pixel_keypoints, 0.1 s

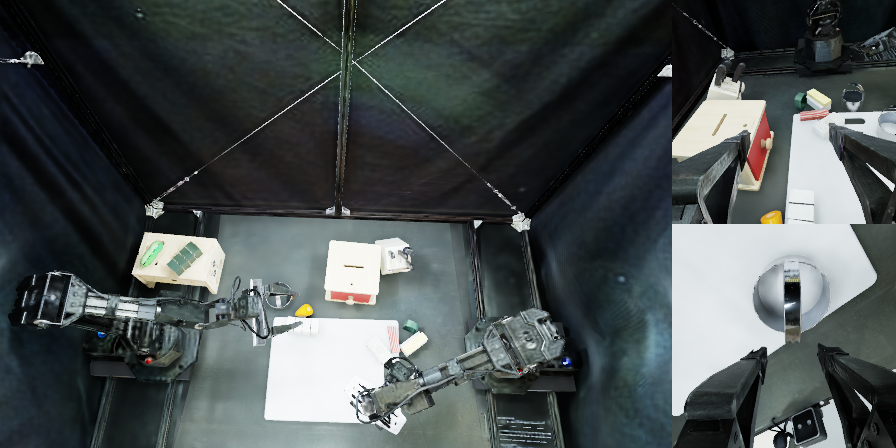R 81 465 1080, -4 45 89, 76 59 -26, 38. L -95 205 1038, 97 -3 24, 11 93 -34, 60. Camera 1255, 2 -44 -90

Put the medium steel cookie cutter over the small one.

R538772511525765510540786511 L410632500
